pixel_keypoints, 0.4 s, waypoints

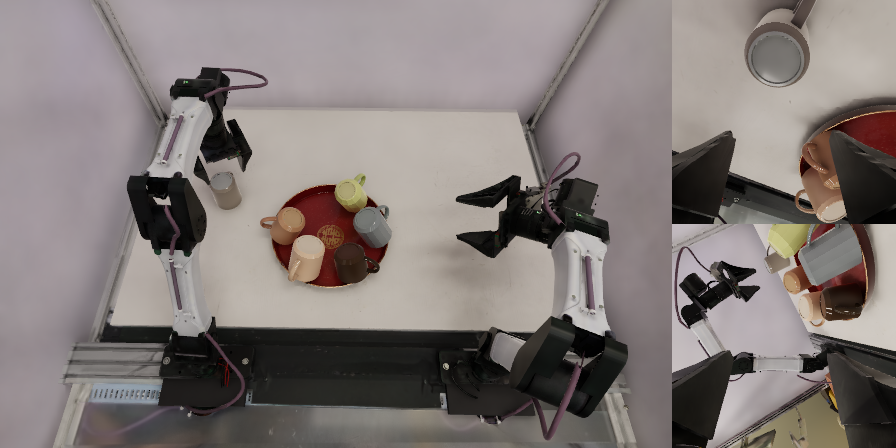R 263 -14 826, -69 -26 67, 17 84 51, 86. L -271 -128 979, -16 36 92, 86 -40 31, 85. Camera 939, 0 -50 -86

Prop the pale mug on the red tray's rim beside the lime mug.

R688514500628454498628524502 L379385534408411529365435534
